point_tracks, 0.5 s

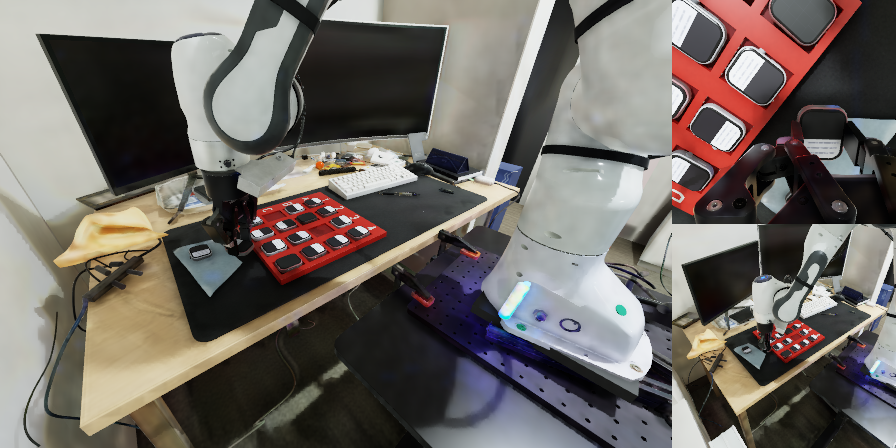R -196 41 534, -3 86 51, -28 48 -83, 40. Camera 368, 1 -86 -52
0: (229.5, 189.5, 0.473)
1: (248.1, 236.1, 0.559)
2: (230.8, 252.3, 0.509)

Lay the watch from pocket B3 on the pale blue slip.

0: (199.8, 202.5, 0.460)
1: (225.8, 250.7, 0.539)
2: (204.8, 263.1, 0.505)
